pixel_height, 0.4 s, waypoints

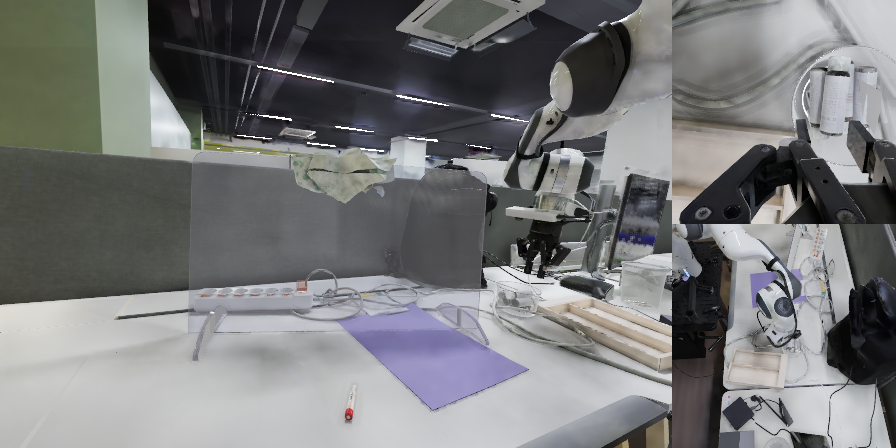R 586 200 775, -14 99 -2, -33 -2 95, 35. Camera 330, 1 12 99, 100 -5 0

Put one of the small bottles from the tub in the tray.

R527271126497503499499
